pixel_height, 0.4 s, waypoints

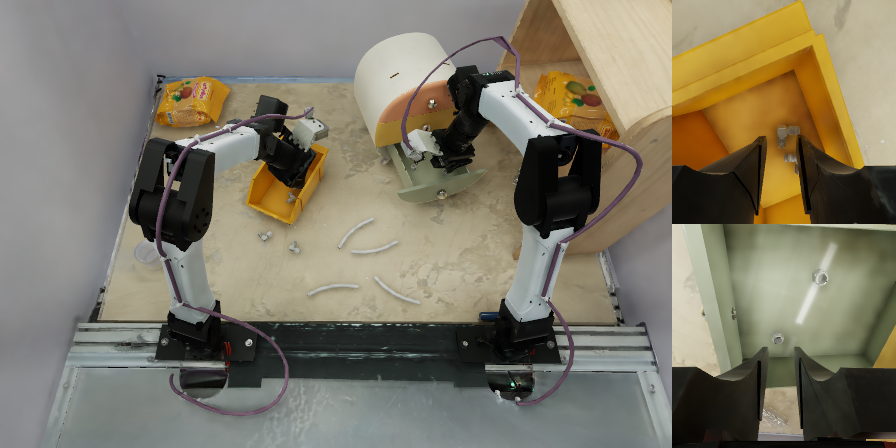R 245 794 563, -30 95 -1, -33 -9 94, 25. L -103 842 560, 44 84 30, 66 -8 -75, 32. Camera 879, -1 89 46, 100 1 0

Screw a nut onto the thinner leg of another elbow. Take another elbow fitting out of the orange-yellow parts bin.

R444168072495500500499 L301180028497501496499
